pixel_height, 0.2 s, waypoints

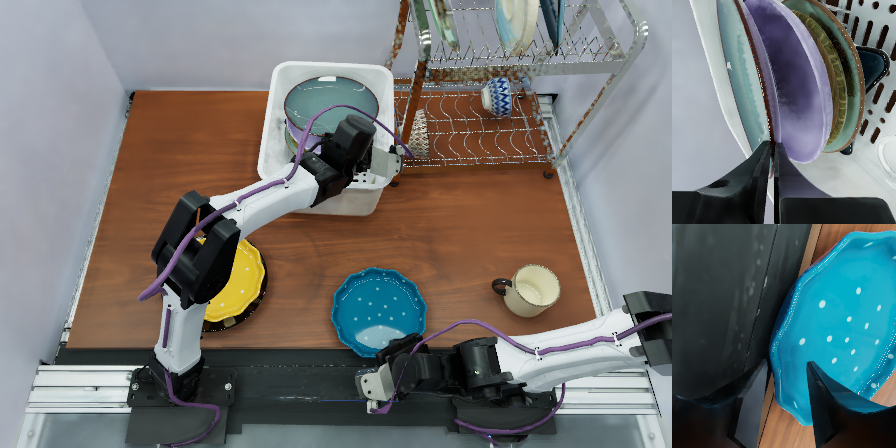R 121 939 223, -55 77 32, -26 -52 81, 34. L 2 793 636, 16 54 83, -3 84 -54, 5. Camera 971, 1 88 48, 100 -1 0

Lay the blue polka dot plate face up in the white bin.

R395354028500498500499 L334142169498499501495
